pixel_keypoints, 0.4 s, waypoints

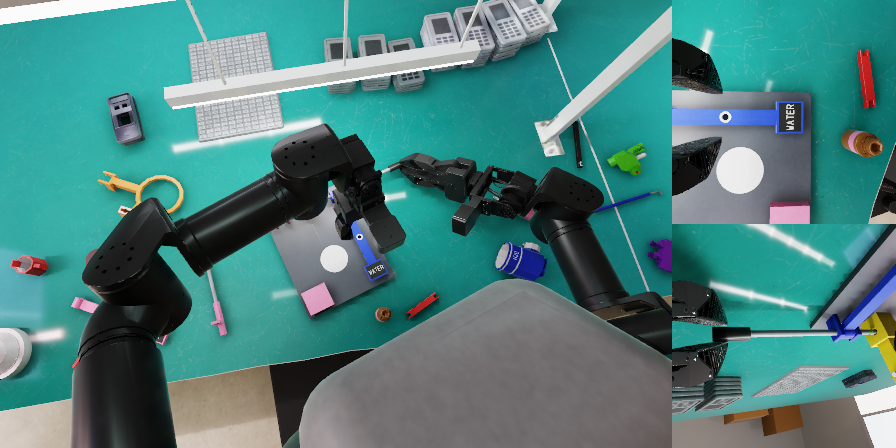R 160 -138 895, -78 -31 54, -22 -67 -71, 15. L 54 15 819, 9 44 89, -90 42 -11, 43. Camera 861, 0 -27 -96

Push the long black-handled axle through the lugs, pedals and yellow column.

R602441494556426489555416501 L523469499510521499539500500
